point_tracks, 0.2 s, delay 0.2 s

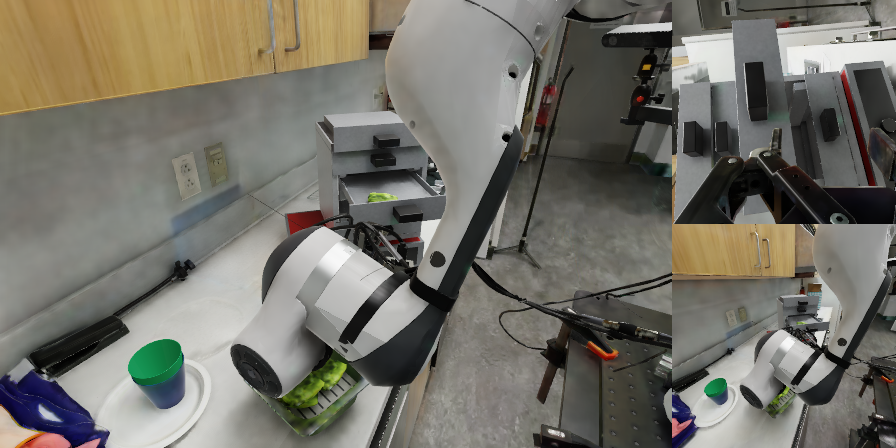R 79 46 634, 47 -30 83, -10 91 39, 69. Camera 545, -3 -88 -47
0: (350.8, 277.7, 0.534)
1: (383.2, 227.0, 0.617)
2: (376.0, 270.2, 0.651)

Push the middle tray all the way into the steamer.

0: (348.7, 257.8, 0.588)
1: (377.6, 210.9, 0.667)
2: (374.9, 251.7, 0.702)
